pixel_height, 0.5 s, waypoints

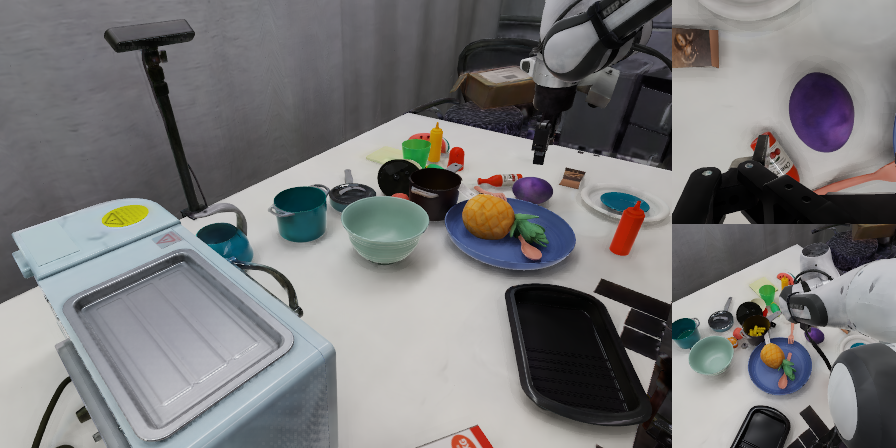R 452 386 875, 12 99 9, -54 14 -83, 89. Camera 512, -1 54 84, 100 3 0

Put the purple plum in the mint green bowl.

R539156119496498503499
